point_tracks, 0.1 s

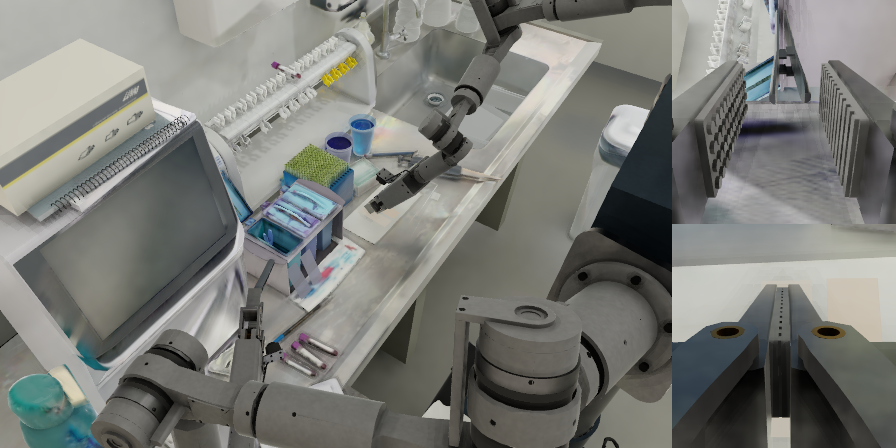R 82 -40 1304, -44 29 85, 65 -56 52, 0. L -144 141 1028, -1 -73 68, -1 68 73, 31. Camera 961, 0 -68 -73
0: (400.3, 188.5, 1.202)
1: (369.4, 208.9, 1.299)
2: (374.8, 204.2, 1.309)
10: (249.4, 362.7, 0.946)
11: (256.7, 311.0, 1.046)
12: (254.0, 294.4, 1.009)

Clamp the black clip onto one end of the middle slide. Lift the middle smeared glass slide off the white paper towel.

0: (400.1, 189.1, 1.203)
1: (369.4, 209.2, 1.300)
2: (374.8, 204.4, 1.310)
10: (249.4, 360.3, 0.948)
11: (256.8, 309.0, 1.049)
12: (254.2, 292.3, 1.012)
